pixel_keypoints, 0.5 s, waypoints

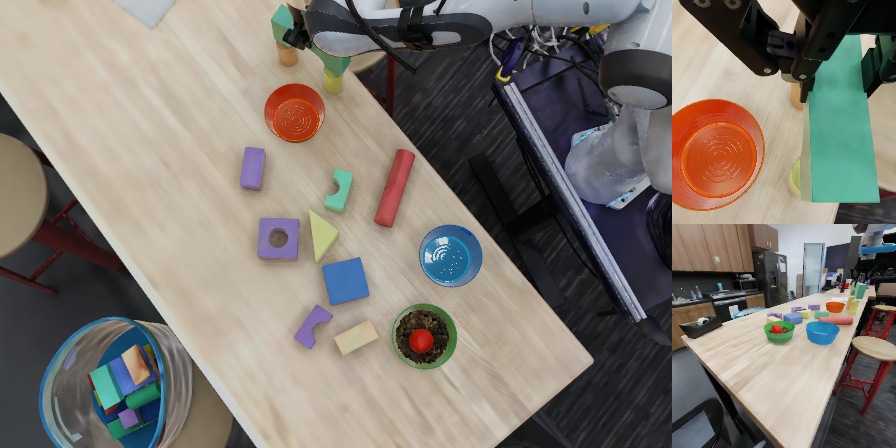R -44 -346 1173, 0 17 99, 52 -84 14, 35. Camera 1243, 0 -19 -98

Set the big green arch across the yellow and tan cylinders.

R469165497469223499475210495
